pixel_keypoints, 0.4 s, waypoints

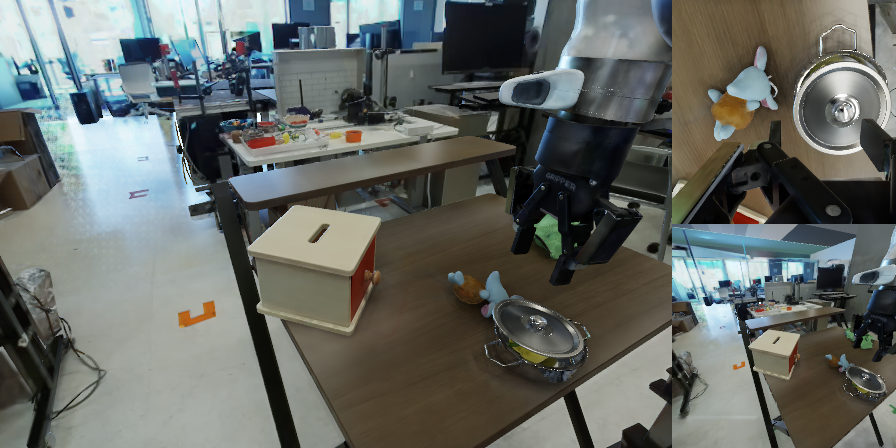R 240 45 420, -5 89 46, 23 46 -86, 62. Camera 356, -2 -89 -46

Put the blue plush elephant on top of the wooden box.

R701378587683500557671537601
